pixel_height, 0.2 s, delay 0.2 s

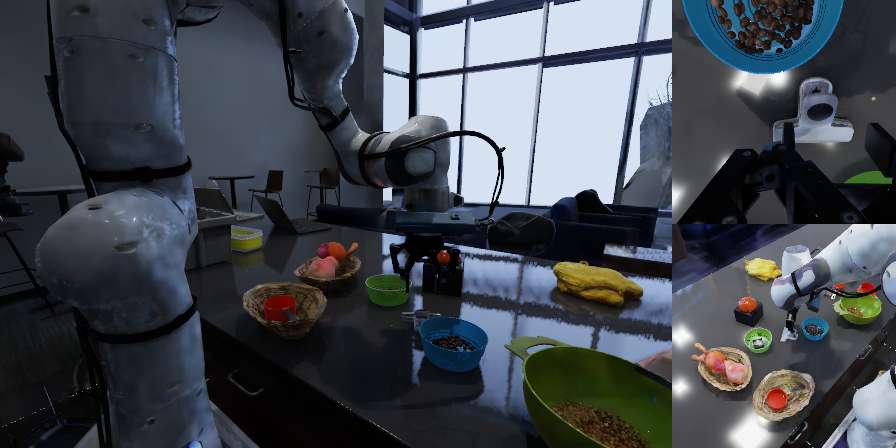R 176 281 644, 0 100 0, -98 0 20, 57. Camera 370, 0 21 98, 100 2 0

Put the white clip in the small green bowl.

R423301063500500500499
